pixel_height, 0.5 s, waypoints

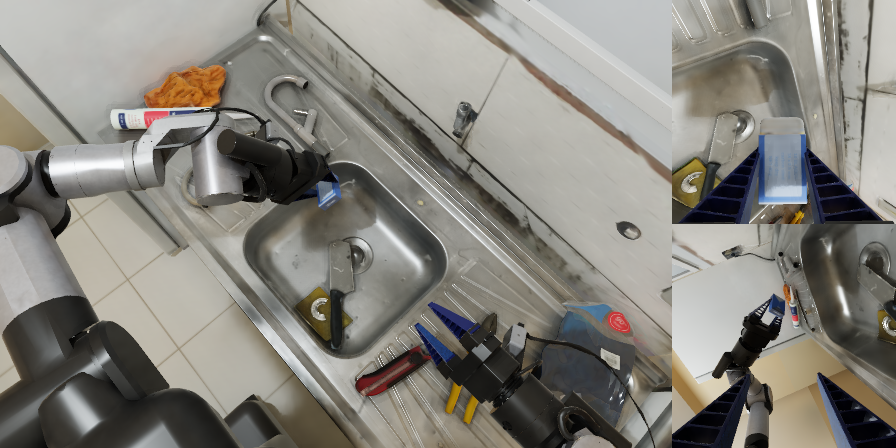R 151 751 124, -62 16 77, -18 93 -33, 67. L -20 789 383, 52 81 28, 74 -59 33, 43. Camera 925, 0 93 36, 100 0 0

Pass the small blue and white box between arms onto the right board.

R428318174500500500501 L369242152487520436495
